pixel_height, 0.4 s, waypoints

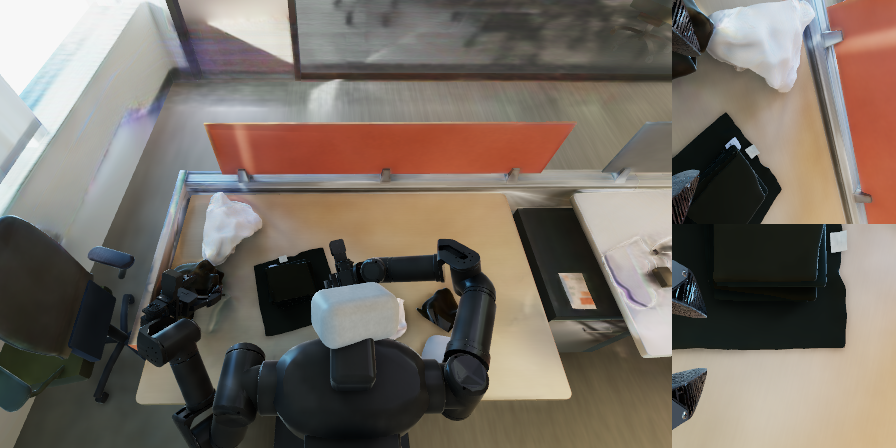R 10 1247 571, -14 92 36, 96 3 29, 44. L -409 1108 512, 32 57 76, 92 1 -39, 92. Camera 1366, 1 83 55, 100 -1 0

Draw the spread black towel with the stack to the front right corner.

R339293039499500499501
